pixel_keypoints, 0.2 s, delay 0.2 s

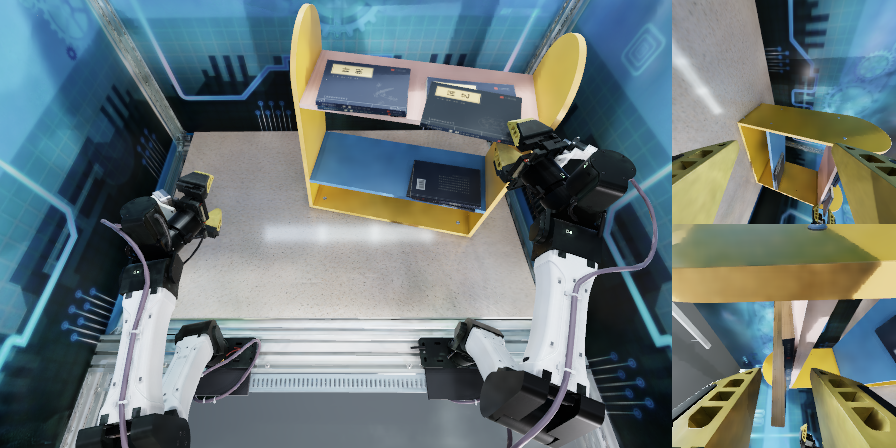R 325 -167 595, -32 -81 49, 0 52 86, 45. L -278 -63 709, 28 -64 72, 8 -73 -68, 92. Camera 849, -1 -50 -86

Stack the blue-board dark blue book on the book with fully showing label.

R709465472676371475658413483 L345510500374426496383487503
